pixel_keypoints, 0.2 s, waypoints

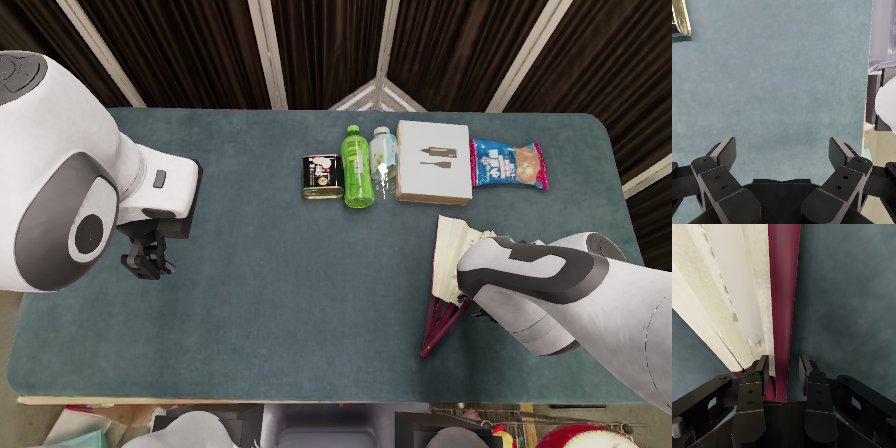R 281 165 800, -23 38 90, 69 71 -12, 30. L -241 22 576, 0 39 92, -6 92 -38, 85. Camera 846, 1 -37 -93

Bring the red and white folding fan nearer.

R670599500630614498637625502
